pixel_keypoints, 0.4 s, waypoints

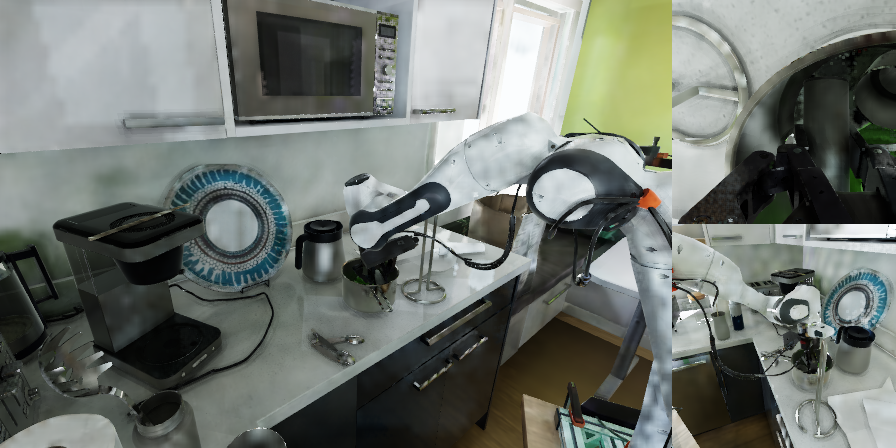R 132 178 977, 23 85 48, -91 36 -20, 32. Camera 574, 0 -93 -36

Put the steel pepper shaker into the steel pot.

R537540501546586497541590504
